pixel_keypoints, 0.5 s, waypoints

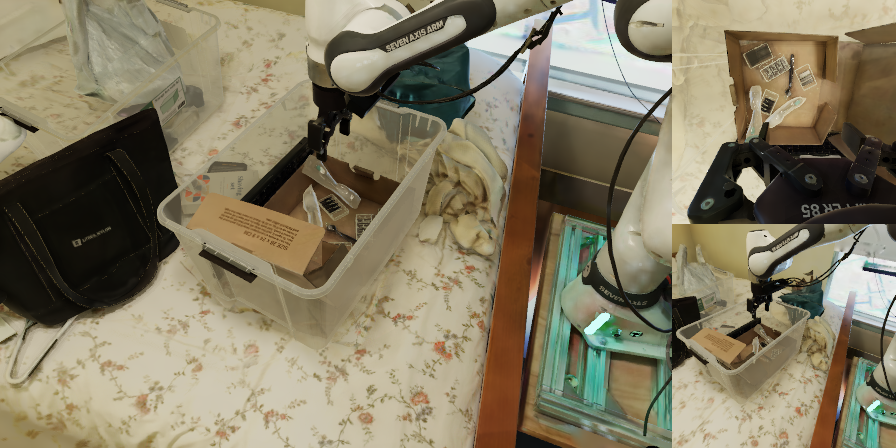R -5 -158 1062, 1 65 76, -50 66 -56, 88. Camera 994, -1 -65 -76

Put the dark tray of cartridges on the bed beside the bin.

R489380594513405581509461587
